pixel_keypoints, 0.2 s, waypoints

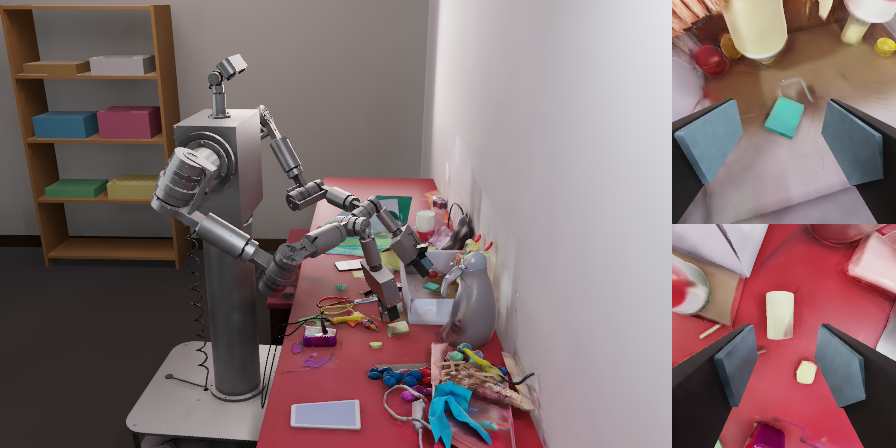R 153 249 1710, 29 85 44, 32 34 -88, 46. L 304 151 2025, 63 78 8, -28 32 -90, 63. Camera 906, 0 -94 -34

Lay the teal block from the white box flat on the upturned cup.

R542579502548621504558639499 L570534499590583496594566500
